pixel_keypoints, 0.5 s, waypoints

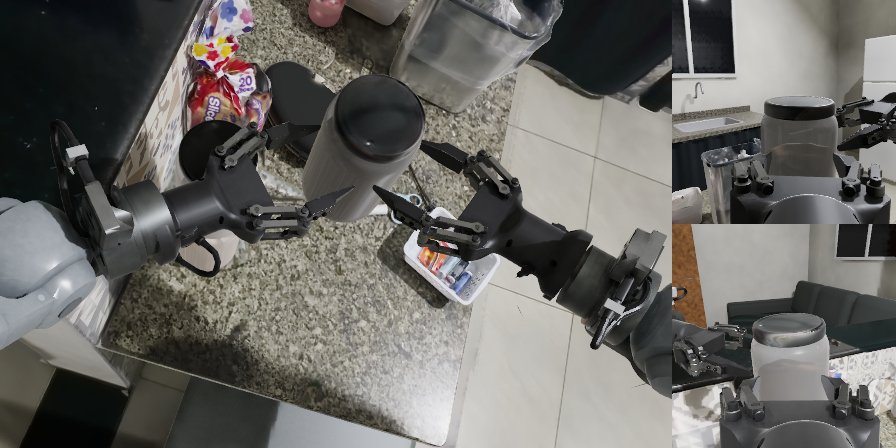R 65 -57 611, -81 -51 28, 58 -71 40, 71. L -6 -64 599, 83 -36 43, 47 86 -19, 71. Camera 985, 24 -33 -91

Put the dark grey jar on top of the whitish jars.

R664515488533471485577382484 L391474494523471492483359492
